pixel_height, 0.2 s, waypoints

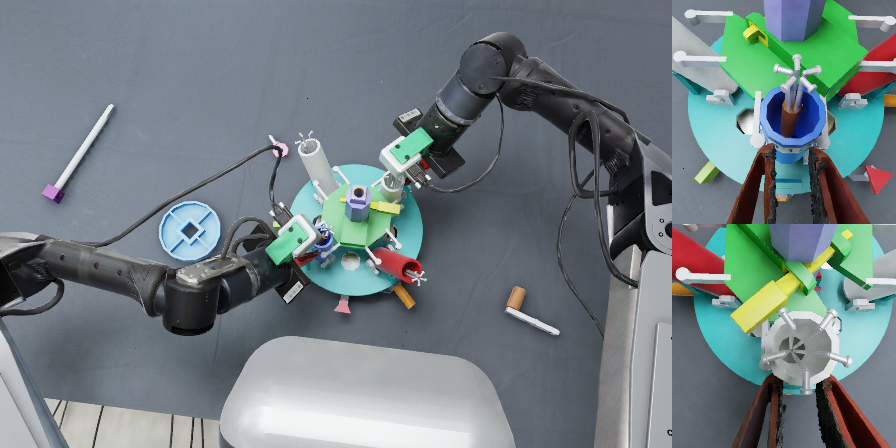R 106 864 316, -39 87 -31, -62 0 78, 16. L -44 879 200, 56 71 44, 62 1 -79, 16. Camera 1027, 0 96 26, 100 0 0

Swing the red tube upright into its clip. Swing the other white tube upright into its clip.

R418165171501501500499 L300254153500501501499
